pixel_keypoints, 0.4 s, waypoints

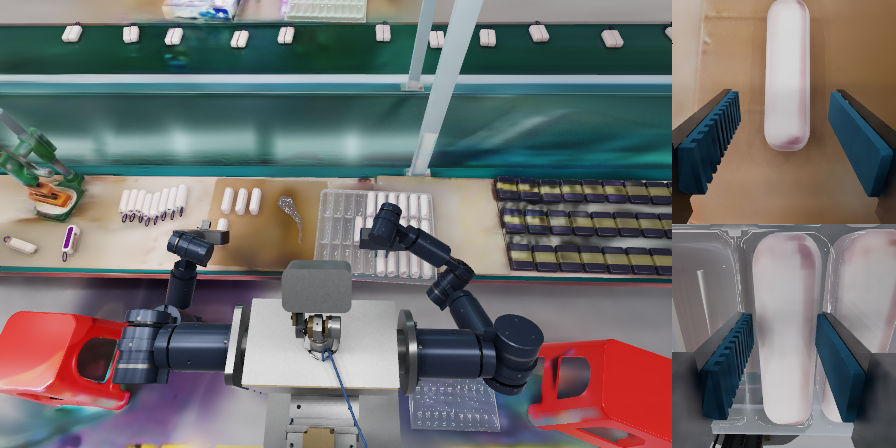R 159 108 1292, 2 47 88, 100 5 -5, 31. L -437 36 1319, 2 -5 100, 100 3 -2, 46. Camera 1243, -2 -47 -88

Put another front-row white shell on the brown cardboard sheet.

R548524500541545500549546501 L366516494387512494371513494
